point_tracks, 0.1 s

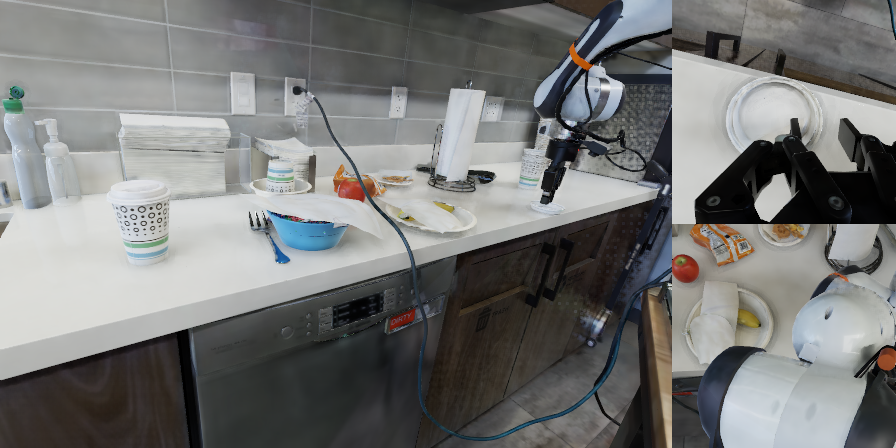R 608 -72 993, -9 93 35, -69 20 -70, 40. Camera 291, 7 -93 -36
0: (560.1, 157.5, 0.951)
1: (549.6, 197.7, 1.014)
2: (544.1, 200.7, 0.973)

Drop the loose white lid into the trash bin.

0: (556.9, 165.8, 0.959)
1: (546.9, 204.9, 1.023)
2: (541.2, 208.5, 0.981)
